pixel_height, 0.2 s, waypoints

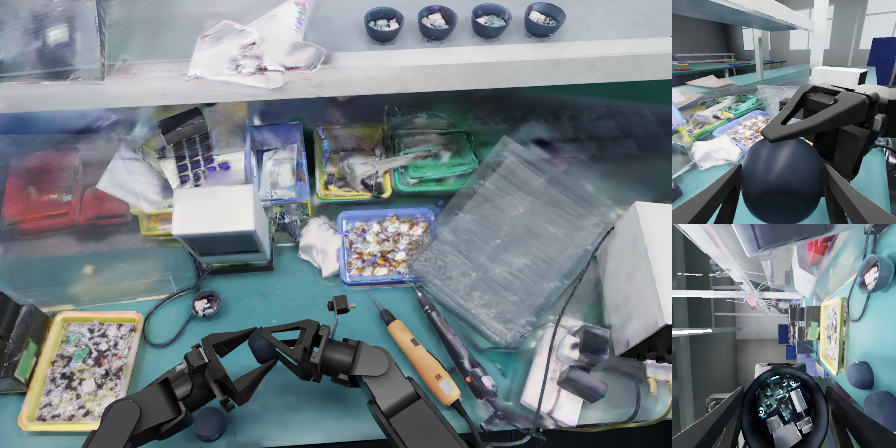R -103 765 269, -96 1 28, 1 100 0, 61. L -121 761 254, 83 0 56, 56 0 -83, 59. Camera 940, 0 84 54, 100 0 0

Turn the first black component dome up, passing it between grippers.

R271341176500500500522 L260348179500500501487
